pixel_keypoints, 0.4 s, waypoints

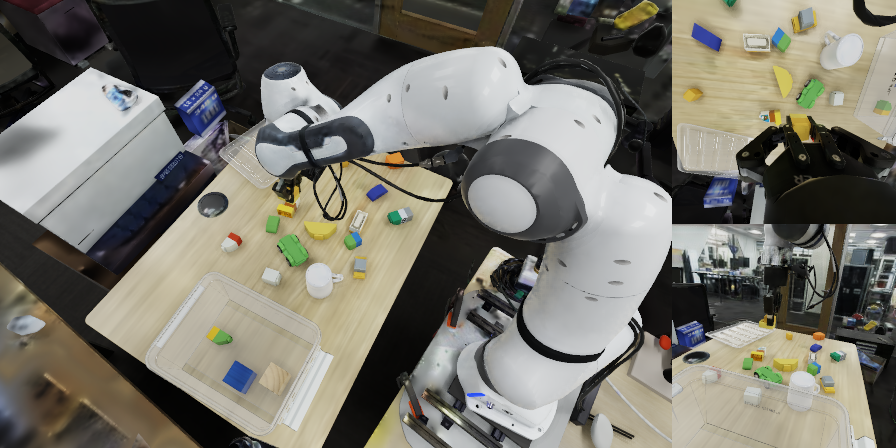R -110 -77 923, -3 57 82, -41 74 -54, 32. Camera 939, 0 -51 -86

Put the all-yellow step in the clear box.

R419467366429521360425530374
